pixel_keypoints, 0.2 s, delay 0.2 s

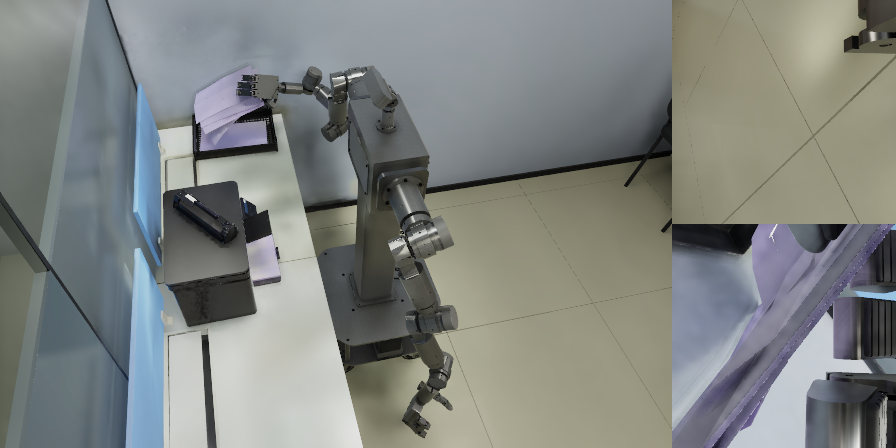R -397 -560 2303, -77 4 64, 60 40 70, 3, tips -60 -83 120, -60 -95 120, -33 -101 107, -5 -90 65. L 377 722 1987, 91 40 9, -40 83 38, 123, tips -62 49 146, -92 187 128, -70 213 122, -11 105 32. Base. Camera 1636, 0 -65 -76

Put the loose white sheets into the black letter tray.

R427304508408311511410314507t500499499i500500500m500500500r500500500 L572773500591811501611768499t500500500i500500500m500500500r500500500 B500500500
